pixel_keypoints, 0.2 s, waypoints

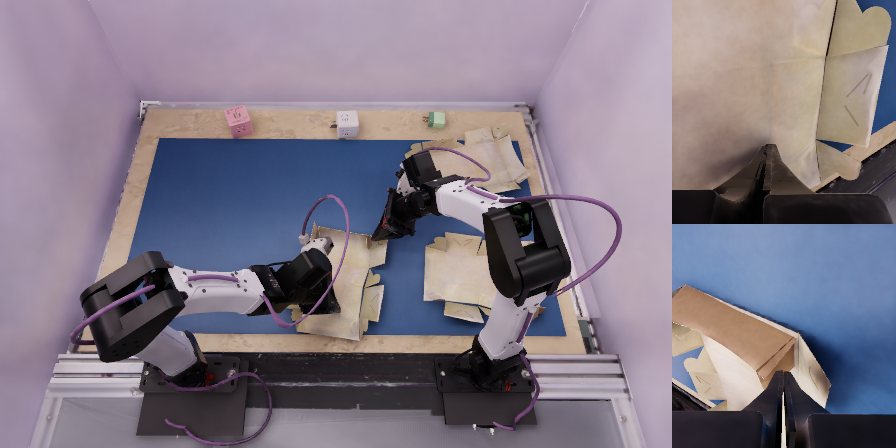R 97 24 1033, -53 25 81, 83 37 42, 0. L 0 183 971, 52 13 84, 85 -13 -51, 0. Camera 959, 0 -48 -88

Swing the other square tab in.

R569498497532512498539516498 L468627504501623505493623505
